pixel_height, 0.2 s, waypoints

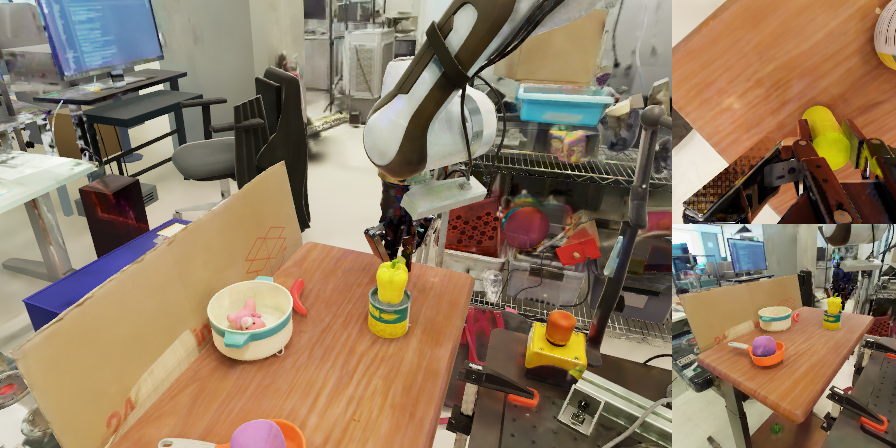R 108 440 689, 0 100 0, -85 0 -53, 29. Camera 486, 0 46 89, 100 0 0

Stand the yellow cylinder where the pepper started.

R406255076500500500471
